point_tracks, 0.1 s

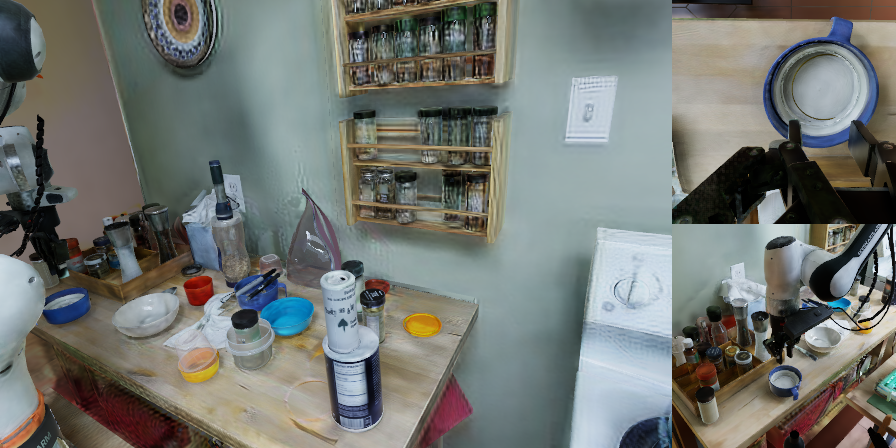R -678 117 996, 10 94 34, -84 -10 54, 38. Camera 526, -9 -93 -36
0: (41.9, 225.9, 0.956)
1: (64.6, 273.8, 0.981)
2: (53.3, 269.8, 1.012)

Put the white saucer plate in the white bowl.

0: (41.4, 229.6, 0.958)
1: (63.9, 277.2, 0.985)
2: (52.6, 272.7, 1.015)
